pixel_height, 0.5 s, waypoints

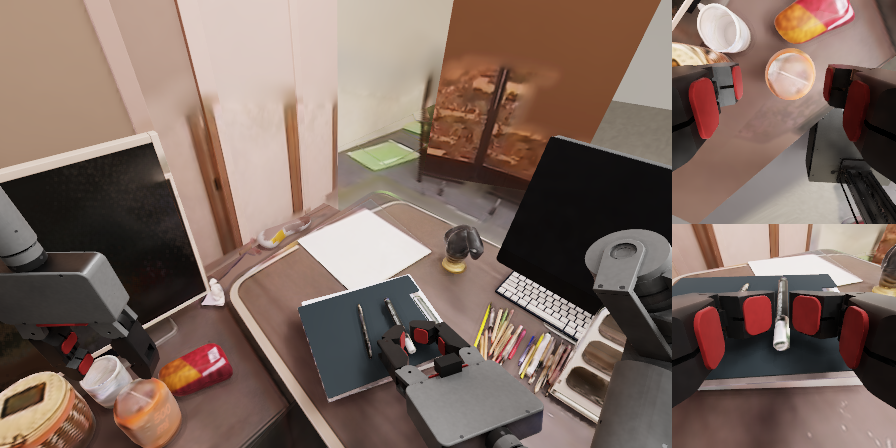R 147 622 432, -26 37 89, 96 0 28, 2. L -436 595 330, -1 100 2, 100 1 -2, 106. Base. Camera 732, 0 60 80, 100 1 0

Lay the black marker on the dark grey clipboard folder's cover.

R403330105500500500498 L115367137 B500500500
